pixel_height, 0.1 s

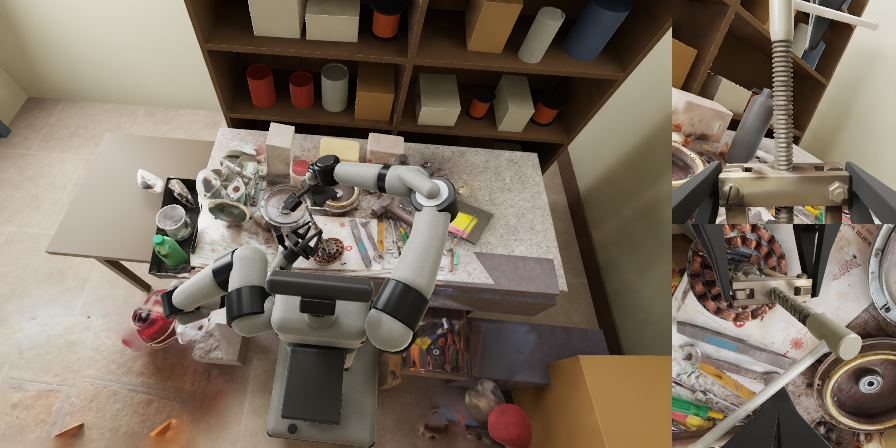R -31 954 585, 7 99 -7, -57 10 81, 0. L -54 1039 550, 68 -37 64, 48 -43 -76, 64. Camera 1178, 1 88 48, 100 -2 0

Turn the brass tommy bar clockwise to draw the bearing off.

R320211233500500499500 L315229137499500501459
